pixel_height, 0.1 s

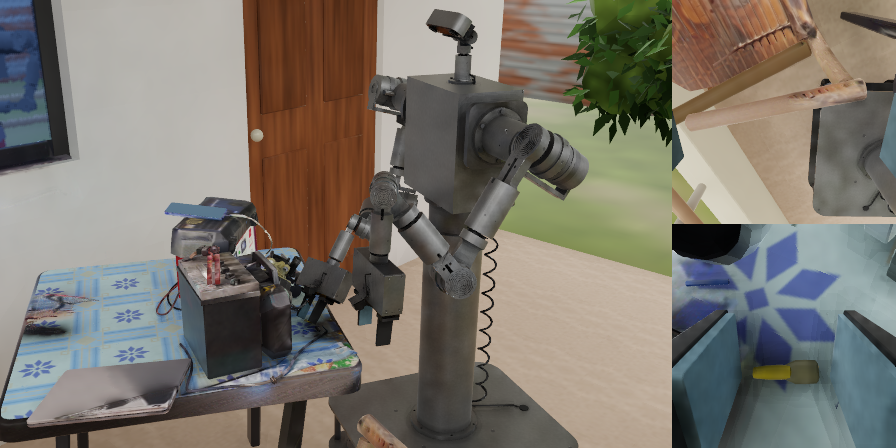R -75 933 1840, -43 77 -46, -70 4 72, 37. L 77 727 1376, -5 100 -1, -36 -1 93, 82. Camera 956, 0 34 94, 100 0 0

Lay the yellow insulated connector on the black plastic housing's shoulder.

R308317021500500500481 L374329229
